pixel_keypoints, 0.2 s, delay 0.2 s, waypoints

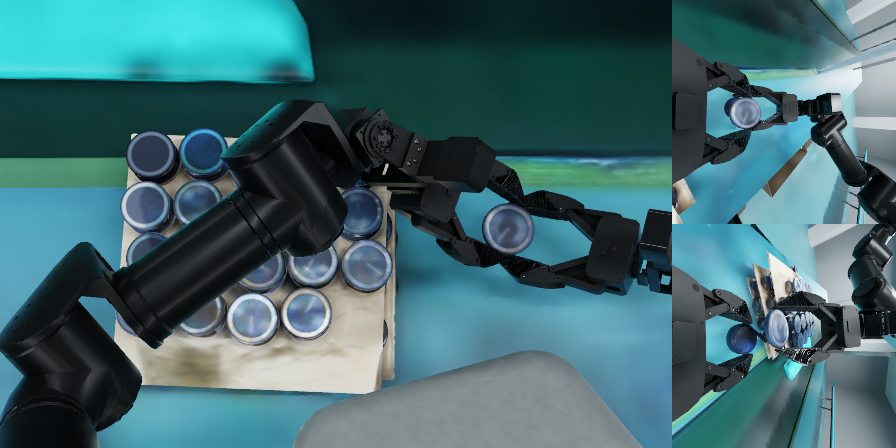R 209 8 1097, -87 -21 45, 33 -92 22, 58. L 205 7 1027, 75 38 54, -34 92 -17, 61. Camera 1178, 0 -20 -98

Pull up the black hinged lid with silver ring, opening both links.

R761541500662529503670488496 L604448500660571497688446501
